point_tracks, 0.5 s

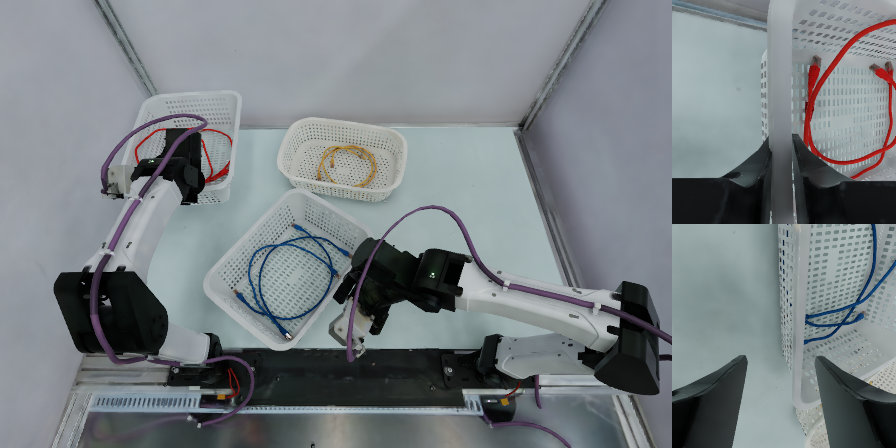R 42 136 742, -52 36 77, -70 -69 -15, 57. L -379 -72 816, -70 4 71, -5 -100 2, 13. Camera 854, -2 -51 -86
0: (393.5, 274.7, 0.649)
1: (369.0, 301.3, 0.748)
2: (343.4, 276.8, 0.736)
10: (193.0, 186.2, 0.730)
11: (171.0, 185.3, 0.816)
12: (171.6, 199.7, 0.815)

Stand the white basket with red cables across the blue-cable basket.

0: (425.4, 285.7, 0.635)
1: (401.5, 314.6, 0.732)
2: (374.0, 289.7, 0.728)
10: (193.0, 186.3, 0.730)
11: (171.1, 188.1, 0.816)
12: (171.5, 196.8, 0.815)
